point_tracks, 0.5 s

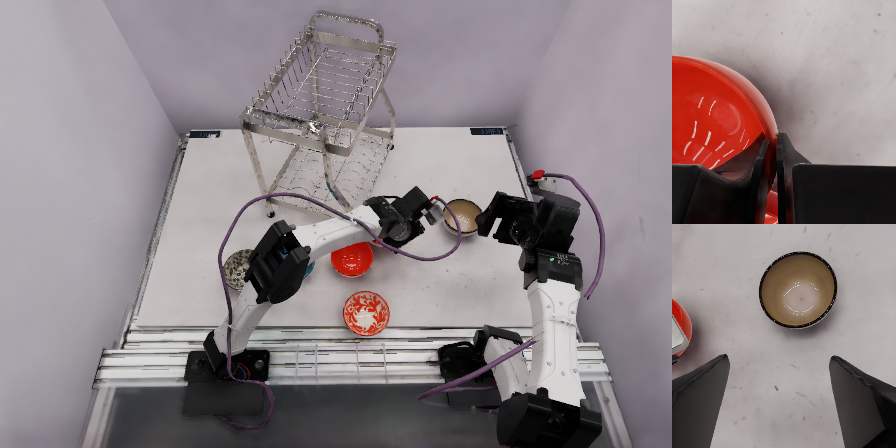R 365 -10 847, -5 -48 88, 98 15 13, 70. L 159 46 997, 34 14 93, 49 82 -30, 6. Camera 949, -3 -52 -86
0: (520.7, 247.6, 0.742)
1: (477.0, 216.6, 0.841)
2: (513.3, 222.5, 0.853)
10: (385.4, 236.2, 0.885)
11: (397.4, 245.1, 0.993)
12: (392.2, 237.1, 1.001)

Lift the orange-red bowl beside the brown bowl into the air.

0: (508.4, 268.1, 0.739)
1: (487.2, 211.9, 0.794)
2: (493.1, 237.5, 0.853)
10: (367.8, 235.3, 0.744)
11: (404.2, 222.2, 0.822)
12: (399.0, 214.9, 0.826)
